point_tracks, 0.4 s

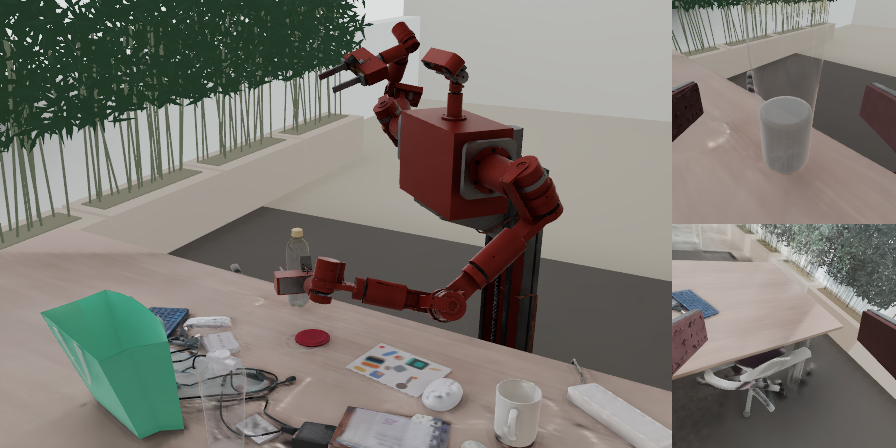R -20 -442 2272, -88 43 -21, -43 -53 73, 94. L -92 120 1904, -19 -14 97, 98 -6 19, 94. Camera 901, 0 -94 -34
0: (362.9, 67.6, 2.297)
1: (337.4, 89.6, 2.230)
2: (321.8, 75.5, 2.313)
10: (307.9, 279.8, 1.788)
11: (322.1, 268.4, 1.915)
12: (279.0, 271.6, 1.894)

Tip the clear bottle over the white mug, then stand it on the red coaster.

0: (362.9, 67.7, 2.297)
1: (337.4, 89.6, 2.230)
2: (321.8, 75.5, 2.313)
10: (304.8, 277.3, 1.849)
11: (318.7, 266.6, 1.976)
12: (276.9, 269.7, 1.954)
